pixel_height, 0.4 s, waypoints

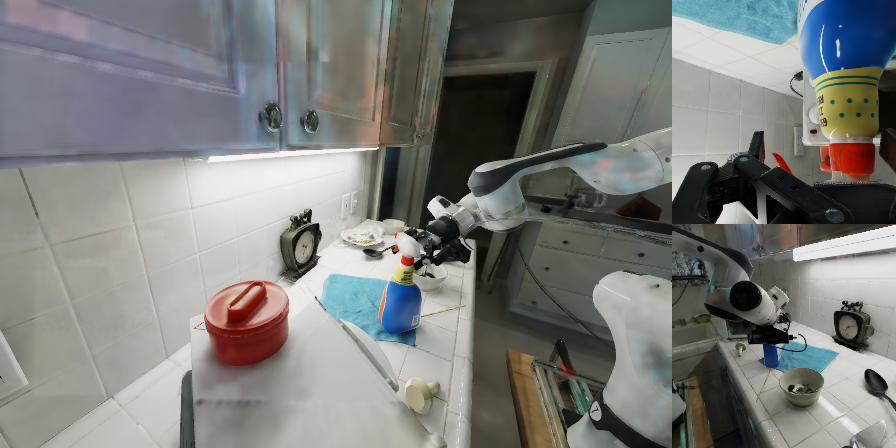R 192 306 597, -81 46 -36, 42 3 -91, 88. Camera 504, 1 34 94, 100 -4 0

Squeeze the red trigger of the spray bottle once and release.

R419245230506498486499
